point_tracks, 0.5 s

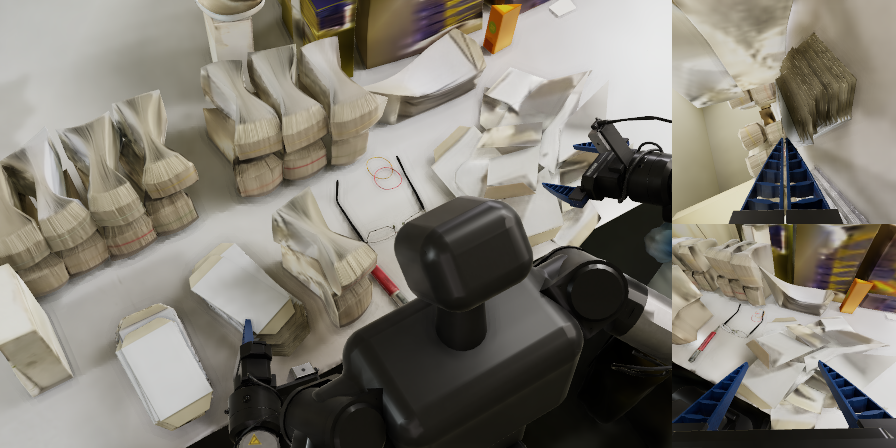R 414 -103 1721, -65 -16 74, 62 -68 39, 101. L -160 184 1710, -9 -73 68, -20 68 71, 2. Camera 1667, 0 -45 -89
0: (622.5, 175.4, 1.632)
1: (546.8, 189.4, 1.698)
2: (582.0, 145.6, 1.745)
10: (249.0, 382.9, 1.629)
11: (246.2, 330.3, 1.718)
12: (247.8, 322.8, 1.702)

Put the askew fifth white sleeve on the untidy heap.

10: (238.5, 371.7, 1.589)
11: (242.4, 316.2, 1.675)
12: (243.5, 309.7, 1.660)
